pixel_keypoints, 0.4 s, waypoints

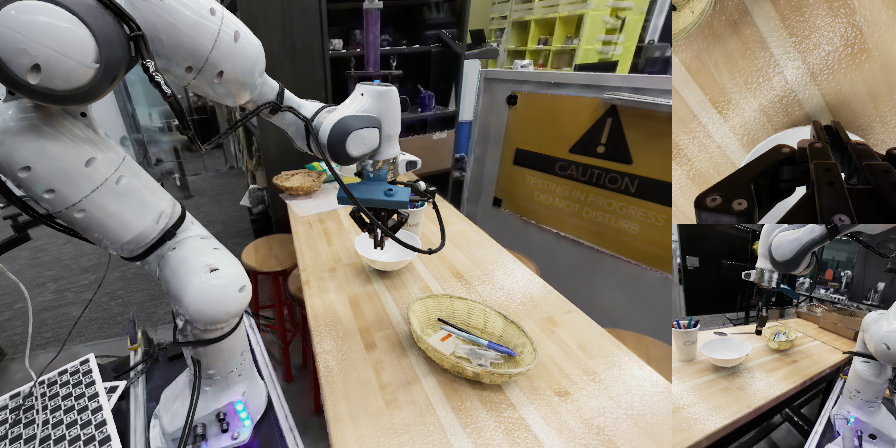R 100 44 782, 8 85 51, -94 -11 32, 11. Camera 543, -6 -89 -46

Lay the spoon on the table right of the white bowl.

R550454458556527464547524463
